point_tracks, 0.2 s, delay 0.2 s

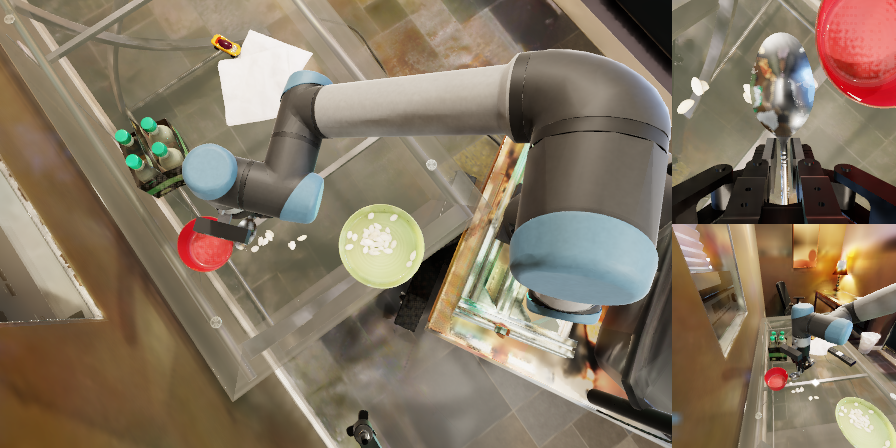R -175 -26 894, 1 17 99, -97 -24 5, 10. Camera 975, 0 -17 -99
0: (236.5, 197.7, 0.776)
1: (257.3, 212.9, 0.893)
2: (243.0, 209.3, 0.895)

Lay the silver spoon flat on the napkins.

0: (241.9, 124.2, 0.791)
1: (259.2, 147.9, 0.909)
2: (249.8, 145.9, 0.910)
